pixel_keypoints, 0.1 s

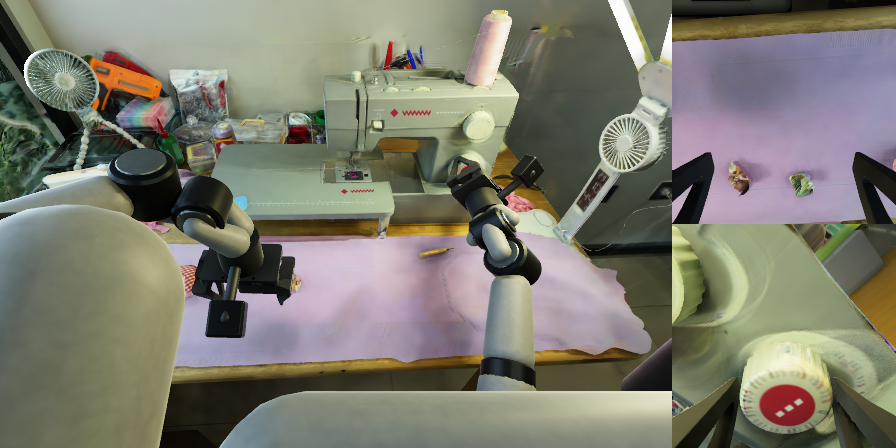R 267 -110 679, -2 -71 70, 71 48 51, 58. L -131 114 517, -4 71 71, -100 -3 -2, 89. Base. Camera 545, 0 -70 -72

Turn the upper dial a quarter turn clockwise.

R649477498618398493640436503 B500500500
